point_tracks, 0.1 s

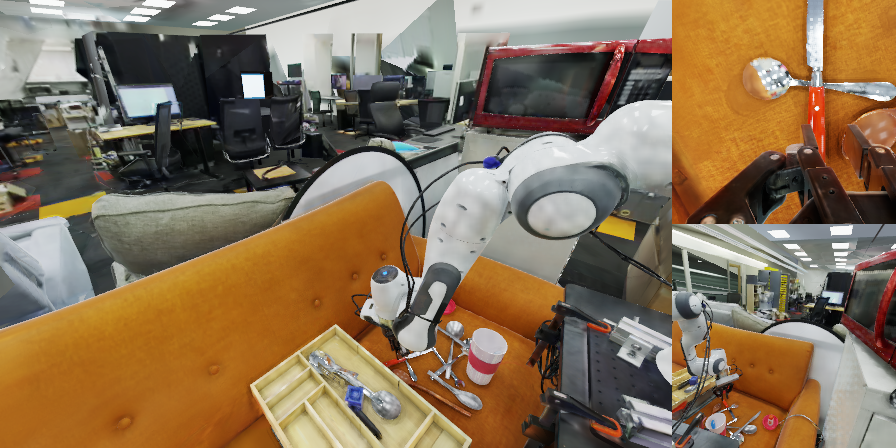R 196 411 870, 20 83 52, 31 45 -84, 28. Camera 903, -3 -87 -49
0: (393.3, 327.8, 0.808)
1: (393.0, 345.0, 0.890)
2: (400.5, 357.5, 0.850)

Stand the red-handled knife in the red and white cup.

0: (393.9, 334.0, 0.823)
1: (393.2, 350.1, 0.906)
2: (400.6, 362.7, 0.866)
